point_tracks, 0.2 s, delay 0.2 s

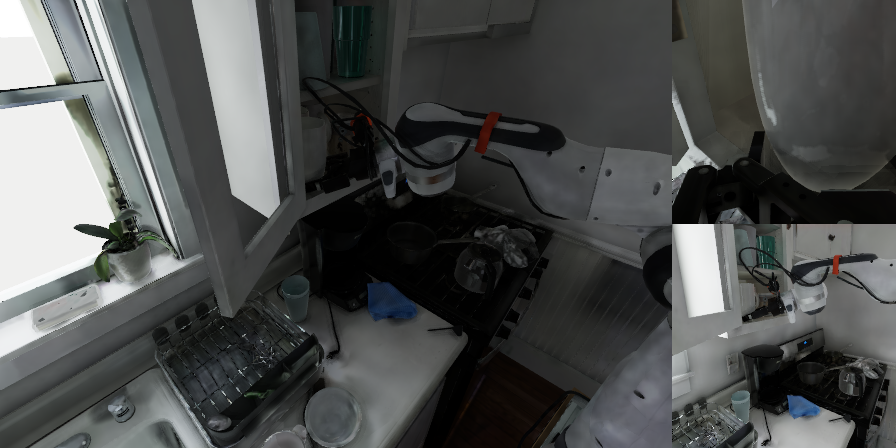R -70 -107 749, -96 22 18, 3 -56 83, 87. Camera 855, 0 -83 -56
0: (355.7, 165.7, 0.727)
1: (303.9, 189.2, 0.704)
2: (308.8, 169.2, 0.793)

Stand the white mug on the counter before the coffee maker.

0: (352.6, 165.1, 0.725)
1: (301.7, 184.7, 0.721)
2: (305.3, 172.2, 0.777)
